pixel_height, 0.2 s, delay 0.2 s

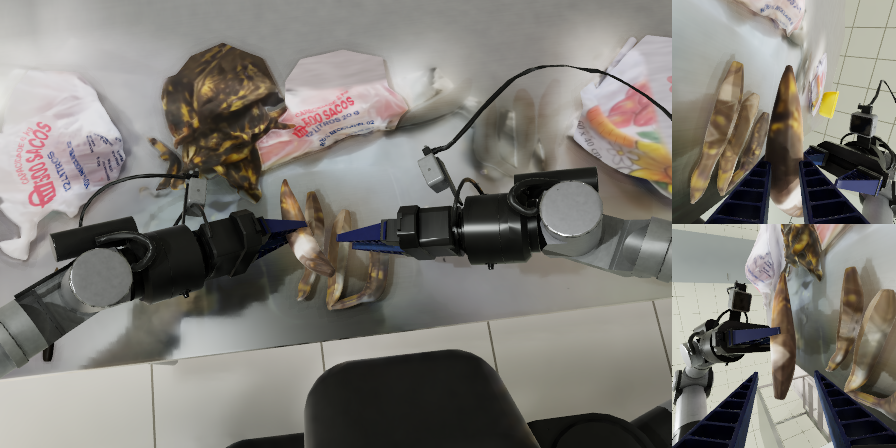R 21 788 180, -92 38 9, 38 92 2, 58. L -56 815 203, 80 45 39, 36 -89 27, 26. Camera 934, 0 97 25, 100 0 0

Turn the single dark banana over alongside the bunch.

R347242143499501501498 L300228120506508497497
